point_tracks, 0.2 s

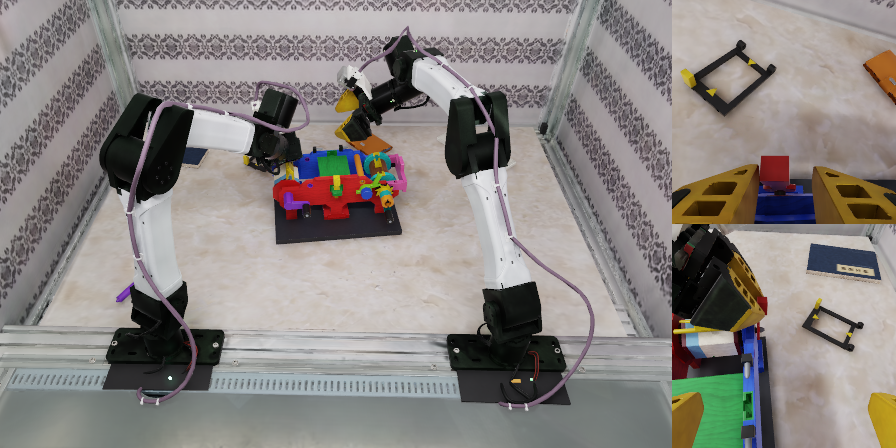R 10 -228 1166, -85 36 38, 1 -71 70, 88. L -119 -163 1183, 7 -6 100, 97 -21 -8, 25. Camera 820, 0 -73 -69
0: (389.0, 96.0, 1.120)
1: (340.3, 135.0, 1.128)
2: (340.7, 106.8, 1.204)
10: (272.5, 146.6, 1.064)
11: (292.6, 148.9, 1.181)
12: (273.1, 153.5, 1.185)

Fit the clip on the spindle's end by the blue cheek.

0: (389.1, 96.0, 1.120)
1: (340.3, 134.9, 1.128)
2: (340.7, 106.9, 1.203)
10: (271.9, 137.0, 1.044)
11: (291.4, 140.6, 1.162)
12: (270.9, 145.2, 1.165)
